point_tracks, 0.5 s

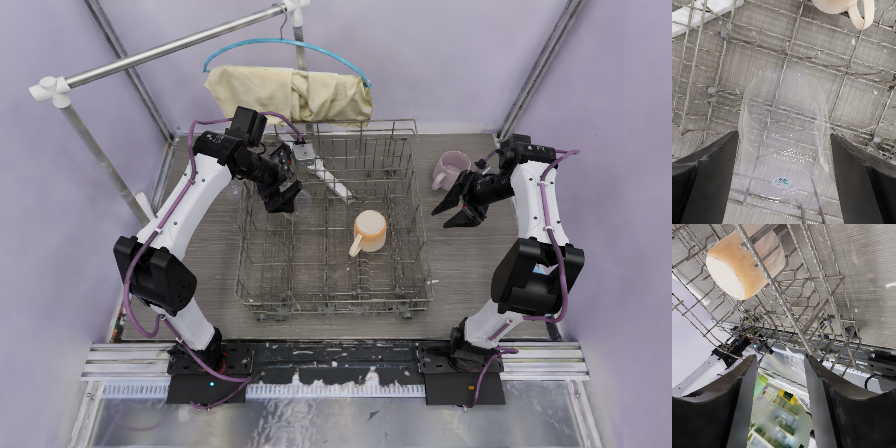R 255 -19 874, -56 26 79, 70 66 27, 42. L -116 -71 883, 62 22 76, 29 83 -48, 75. Camera 970, -1 -50 -87
0: (487.9, 200.5, 0.779)
1: (435.2, 207.2, 0.865)
2: (451.2, 224.6, 0.882)
10: (248.0, 178.7, 0.792)
11: (292.5, 210.4, 0.860)
12: (283.5, 179.2, 0.905)

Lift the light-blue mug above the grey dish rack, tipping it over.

0: (515.4, 231.3, 0.767)
1: (465.0, 234.7, 0.869)
2: (485.1, 245.9, 0.884)
10: (246.0, 176.6, 0.804)
11: (277.6, 212.5, 0.887)
12: (271.6, 188.3, 0.924)
